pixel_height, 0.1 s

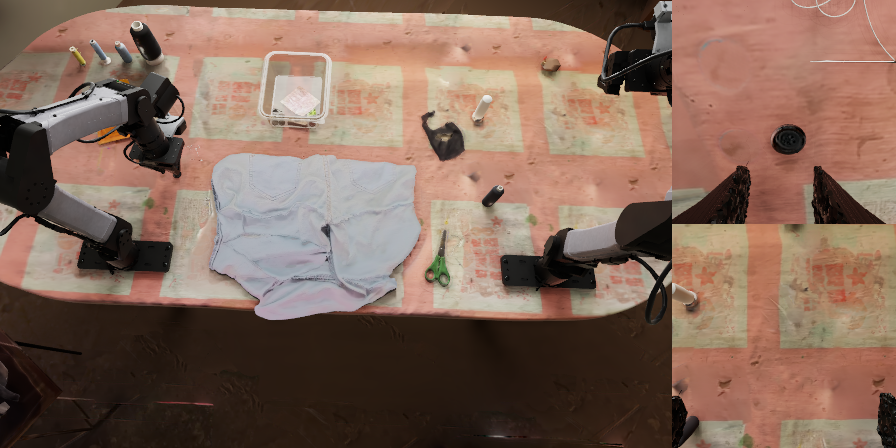R 528 656 521, 3 88 47, 100 -1 -5, 94. L -380 924 484, 0 100 -5, 99 -1 -16, 33. Camera 962, 0 94 35, 100 0 0

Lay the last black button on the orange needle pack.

R629082306 L173170028504498499501
